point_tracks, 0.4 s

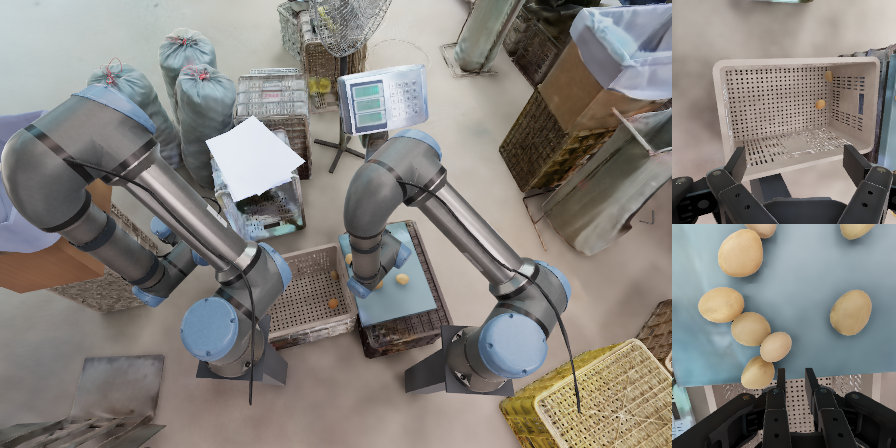R 94 148 1367, -2 48 88, 17 87 -47, 20. L -368 120 1202, 28 39 87, 93 -33 -16, 87. Camera 1708, 1 -47 -88
0: (362.7, 249.5, 1.261)
1: (359.2, 257.5, 1.376)
2: (361.2, 267.0, 1.357)
10: (206.7, 247.5, 1.097)
11: (242.0, 254.3, 1.193)
12: (214.1, 264.1, 1.210)

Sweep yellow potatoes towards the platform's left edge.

0: (408.6, 234.4, 1.303)
1: (400.5, 243.6, 1.417)
2: (402.4, 252.7, 1.399)
10: (206.7, 247.5, 1.097)
11: (242.0, 254.3, 1.194)
12: (214.1, 264.1, 1.210)
